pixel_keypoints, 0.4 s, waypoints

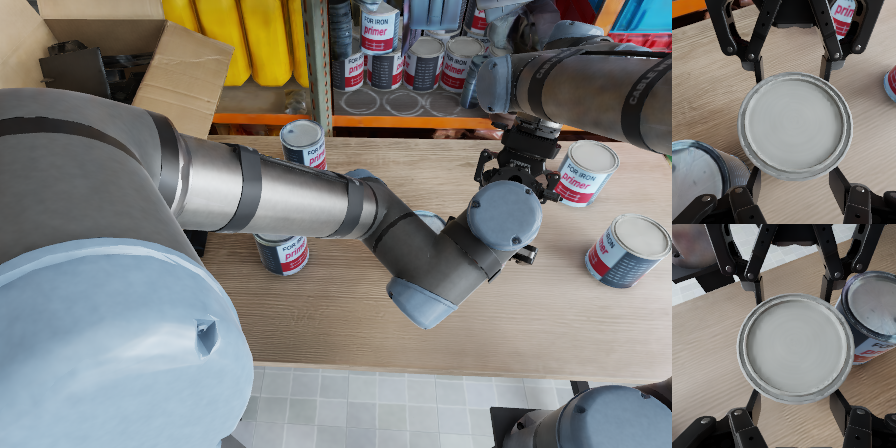R 312 -28 797, -22 87 43, -87 -37 31, 66. L 265 39 746, 27 16 95, 88 37 -31, 66. Camera 754, -3 -60 -80

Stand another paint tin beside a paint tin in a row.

R675404514677503514634485504 L658533508671551515623531506
